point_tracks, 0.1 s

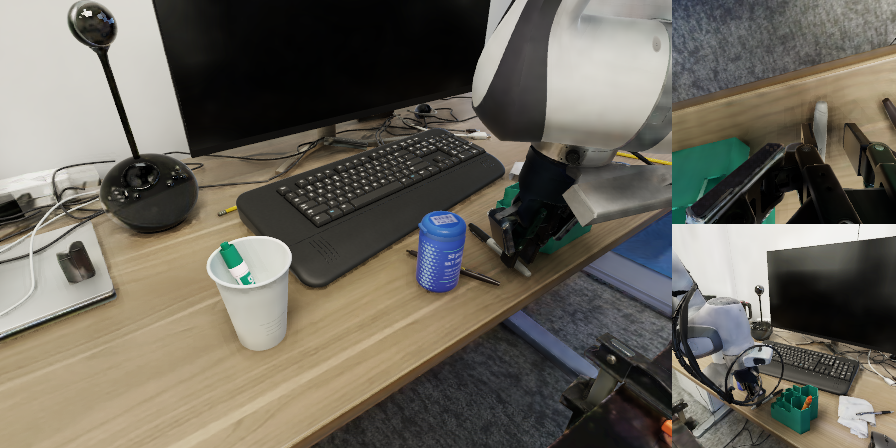R 250 44 553, -3 76 65, -95 19 -27, 28. Camera 368, -4 -84 -54
0: (551.6, 183.8, 0.475)
1: (532.6, 252.4, 0.559)
2: (503.8, 259.7, 0.547)

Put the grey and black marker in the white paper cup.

0: (551.4, 188.2, 0.479)
1: (533.5, 254.1, 0.565)
2: (504.7, 262.0, 0.553)
